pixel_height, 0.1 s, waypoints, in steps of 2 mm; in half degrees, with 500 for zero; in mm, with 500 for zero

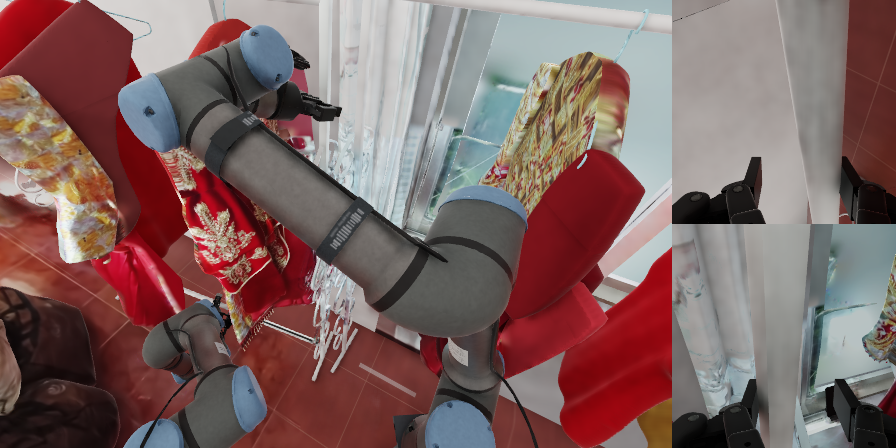R -14 331 667, 66 41 63, 69 0 -73, 53. L -584 1388 758, -20 53 82, -37 74 -56, 53. Camera 1960, 1 74 68, 100 -1 0

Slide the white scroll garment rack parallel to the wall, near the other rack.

R329107815500499500499 L217299287501500500499
